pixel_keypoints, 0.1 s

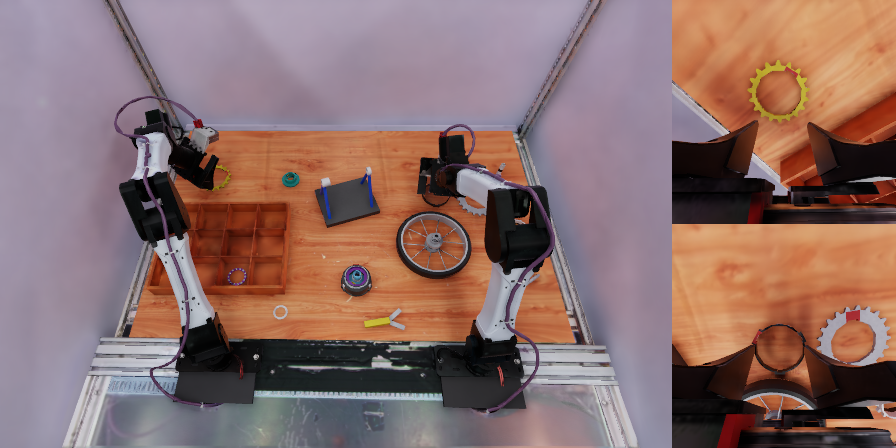R 296 -100 1103, 7 -12 99, 100 8 -6, 80. L -402 -137 1128, 32 12 94, 79 51 -34, 81. Camera 936, -2 -51 -86

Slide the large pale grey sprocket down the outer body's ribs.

R606452505588449503608451505 L338416500379445499355419501
